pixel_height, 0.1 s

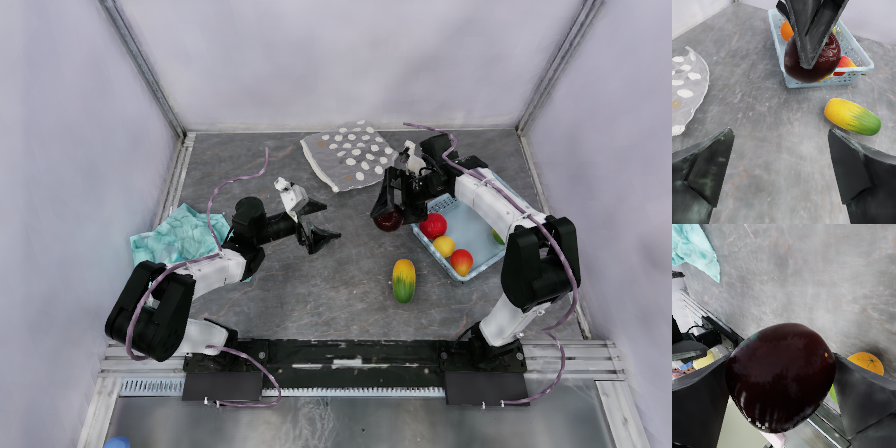R 107 781 475, -66 73 16, 75 66 10, 83. L -39 762 452, 93 6 37, 38 -9 -92, 89. Camera 950, -2 87 50, 100 3 0

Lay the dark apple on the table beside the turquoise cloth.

R376213178500496515494 L334218192507509500500
